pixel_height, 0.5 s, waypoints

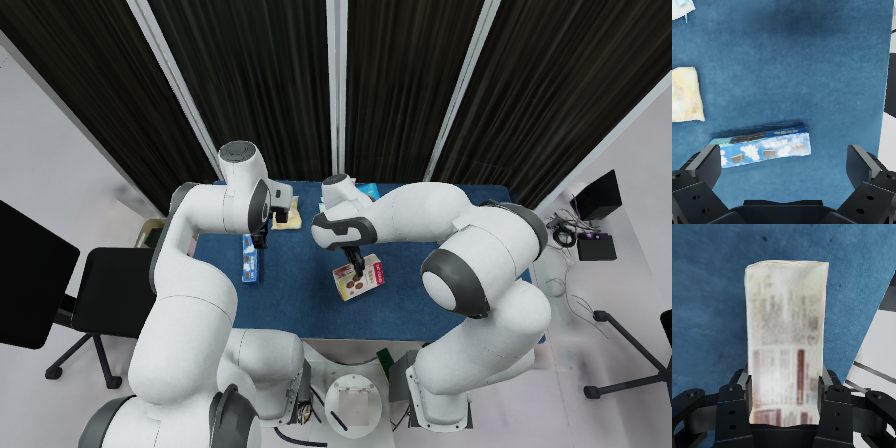R 51 1053 396, 19 88 -43, 37 -47 -80, 39. L -200 857 430, -1 100 -3, -5 -3 -100, 85. Camera 1173, -1 88 47, 100 1 0

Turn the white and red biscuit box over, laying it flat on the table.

R354272096470500485461
